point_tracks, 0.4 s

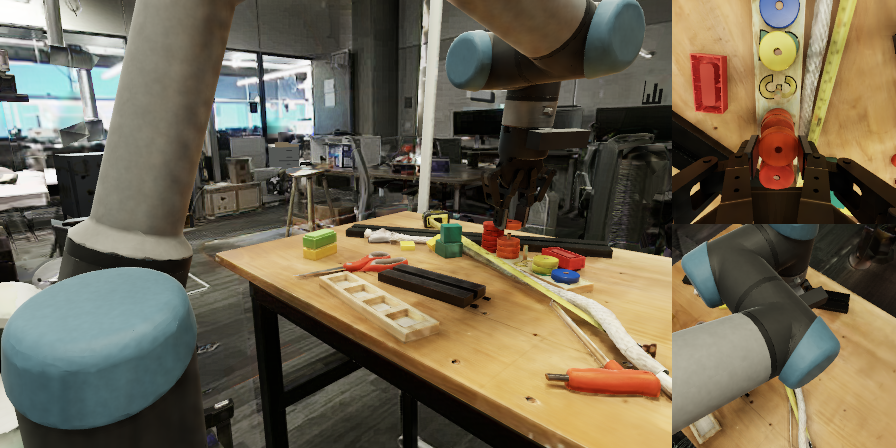R 304 -12 698, -1 94 35, -95 10 -30, 33. Camera 244, -3 -97 -23
0: (523.0, 147.6, 0.656)
1: (523.6, 215.6, 0.706)
2: (498.4, 218.5, 0.690)

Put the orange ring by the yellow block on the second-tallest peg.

0: (521.8, 156.6, 0.660)
1: (519.8, 223.9, 0.708)
2: (500.3, 226.4, 0.695)
